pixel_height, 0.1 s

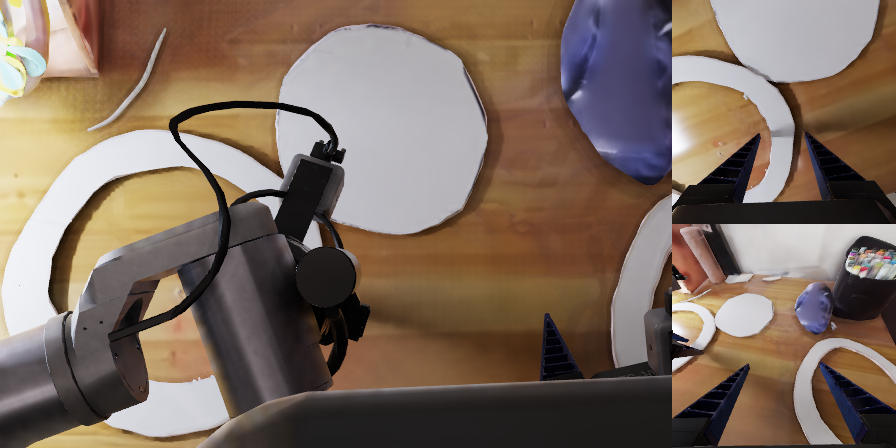R 219 769 123, -17 57 80, 97 -1 22, 103. L -34 859 152, 9 97 25, 95 0 -32, 67. Camera 876, 0 97 24, 100 0 0

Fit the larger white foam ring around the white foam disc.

L298294014500500500499
